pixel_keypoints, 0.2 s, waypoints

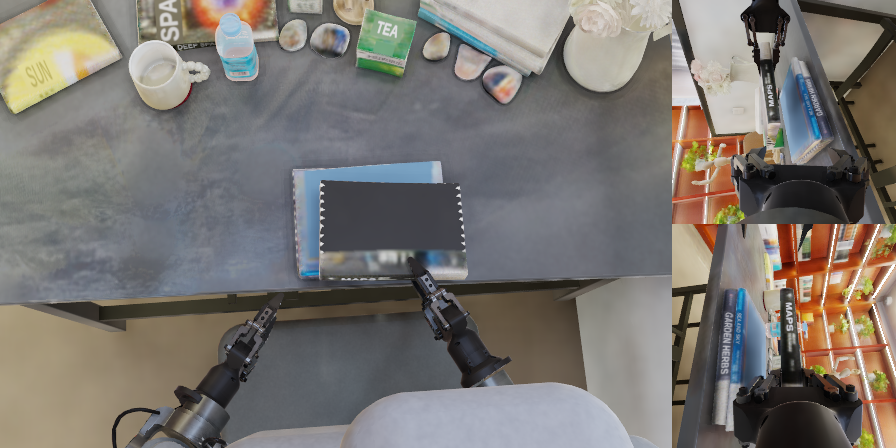R 111 62 1220, -52 -81 25, 3 -31 -95, 28. L -87 123 1221, 52 -70 49, -18 47 87, 89. Camera 1325, 0 -20 -98

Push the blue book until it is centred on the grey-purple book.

R617668501570568489571563511 L386728494429653497439607495
